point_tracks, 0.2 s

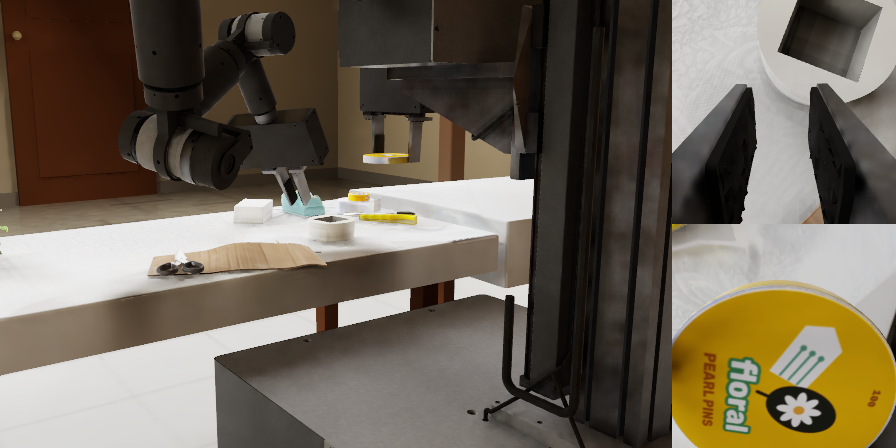R 111 -131 1283, 0 98 19, 64 15 -75, 85. L -66 -49 1209, 28 77 57, 89 0 -45, 19. Camera 265, 0 -98 -19
0: (397.2, 87.3, 1.260)
1: (376.6, 151.2, 1.323)
2: (416.5, 155.4, 1.243)
10: (275.4, 138.0, 1.141)
11: (308.1, 195.7, 1.201)
12: (288.9, 196.1, 1.218)

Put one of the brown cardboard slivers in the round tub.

0: (396.0, 88.0, 1.259)
1: (377.6, 152.2, 1.318)
2: (413.3, 155.9, 1.247)
10: (278.0, 138.2, 1.147)
11: (305.6, 198.4, 1.205)
12: (287.1, 199.4, 1.217)
